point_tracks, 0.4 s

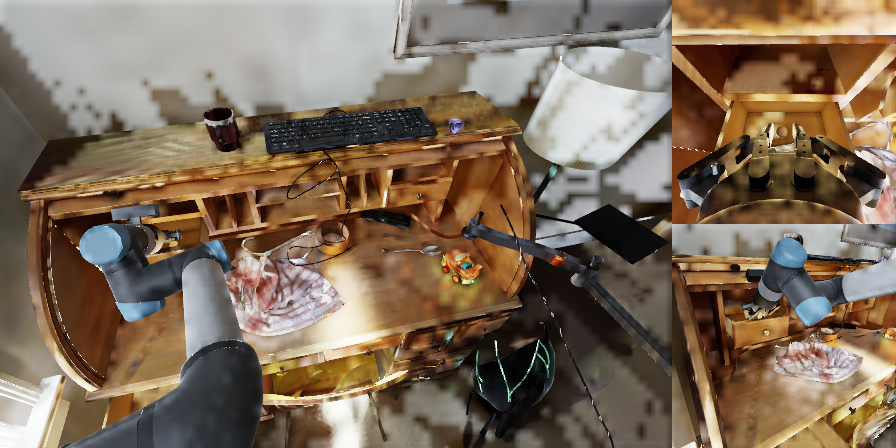R -471 36 860, -14 -1 99, 98 -16 14, 32. Camera 1054, -1 -67 -74
0: (145.6, 239.5, 0.741)
1: (155.7, 238.7, 0.856)
2: (175.4, 235.6, 0.864)

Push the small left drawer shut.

0: (139.0, 240.2, 0.712)
1: (150.3, 239.1, 0.827)
2: (170.8, 235.9, 0.834)
